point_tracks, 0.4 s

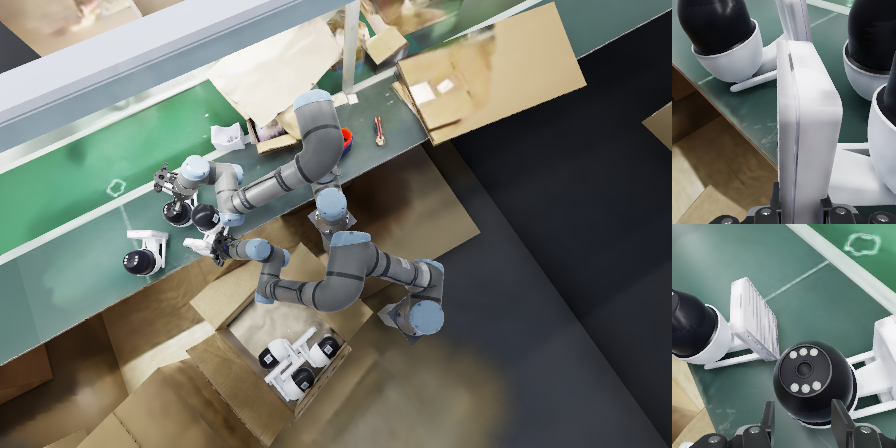R -615 -81 1234, -58 32 75, 5 -90 42, 43. L -509 109 1335, -77 6 63, 20 -92 34, 25. Camera 1419, 0 -26 -96
0: (183.1, 190.7, 1.144)
1: (174.1, 210.3, 1.221)
2: (178.4, 196.0, 1.247)
10: (230.2, 249.8, 1.259)
11: (215.8, 245.1, 1.343)
12: (212.2, 255.4, 1.327)

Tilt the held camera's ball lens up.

0: (183.1, 190.7, 1.144)
1: (174.1, 210.2, 1.221)
2: (178.4, 196.1, 1.247)
10: (239.1, 223.6, 1.316)
11: (220.5, 219.2, 1.381)
12: (218.4, 223.2, 1.373)
